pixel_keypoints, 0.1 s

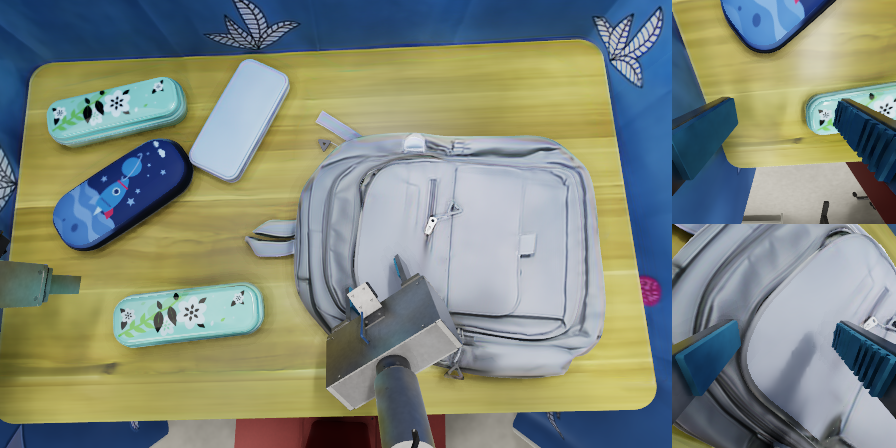R 57 81 575, -1 -41 91, 78 -57 -25, 74. L -375 74 519, 4 16 99, 100 6 -5, 74. Camera 654, -3 -18 -98

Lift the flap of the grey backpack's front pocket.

R555667501517610501571555501
